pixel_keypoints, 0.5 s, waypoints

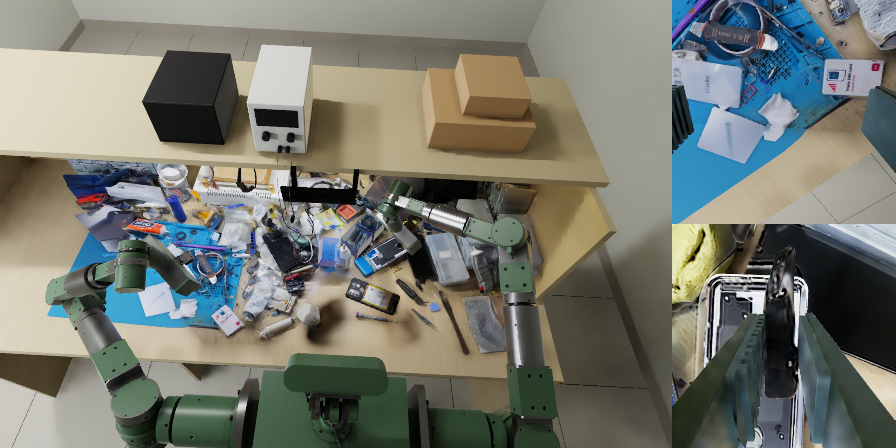R 227 56 1322, 31 31 90, 59 68 -44, 16. L -399 137 1061, 2 32 95, 71 66 -24, 86. Camera 1195, 3 -56 -83

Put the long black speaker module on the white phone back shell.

R554502521560516516563522520 L334561500
